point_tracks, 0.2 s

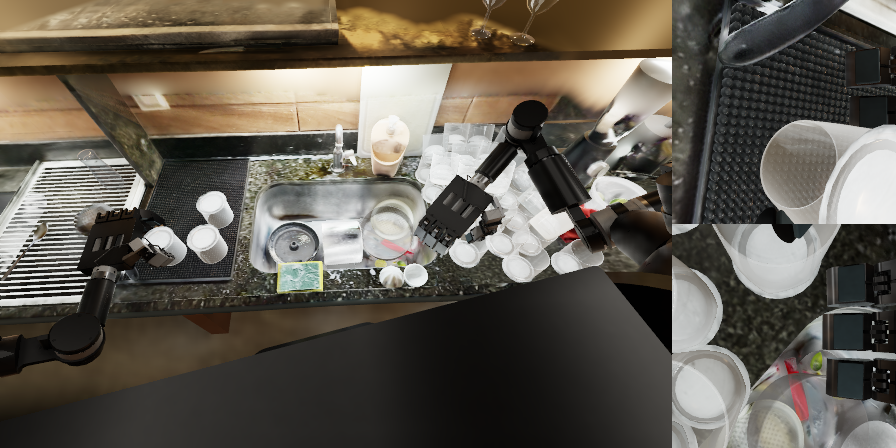R 336 47 801, 36 31 88, 92 -23 -30, 33, tips -112 -66 130, -103 -105 130, -78 -122 129, -56 -142 123. L -474 70 796, 14 51 85, -74 -52 43, 56, tips -107 55 138, -133 142 133, -94 145 134, -66 157 127. Base. Head -14 57. Camera 767, 0 -54 -84
0: (458.2, 228.1, 0.696)
1: (448.0, 243.3, 0.809)
2: (468.3, 239.1, 0.793)
3: (-0.112, -0.066, 0.130)
4: (-0.103, -0.105, 0.130)
5: (-0.078, -0.122, 0.129)
6: (-0.056, -0.142, 0.123)
10: (130.4, 227.4, 0.694)
11: (156.2, 242.0, 0.812)
12: (169.5, 257.5, 0.779)
13: (-0.107, 0.055, 0.138)
14: (-0.133, 0.142, 0.133)
15: (-0.094, 0.145, 0.134)
16: (-0.066, 0.157, 0.127)
base: (0.000, 0.000, 0.000)
head: (-0.249, 1.000)

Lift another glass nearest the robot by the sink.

0: (456.6, 230.8, 0.705)
1: (447.0, 245.4, 0.818)
2: (466.6, 241.4, 0.802)
5: (-0.079, -0.122, 0.129)
6: (-0.056, -0.141, 0.123)
10: (130.4, 227.3, 0.694)
11: (156.4, 242.0, 0.812)
12: (169.4, 257.1, 0.779)
14: (-0.132, 0.141, 0.134)
base: (0.000, 0.000, 0.001)
head: (-0.247, 0.998)
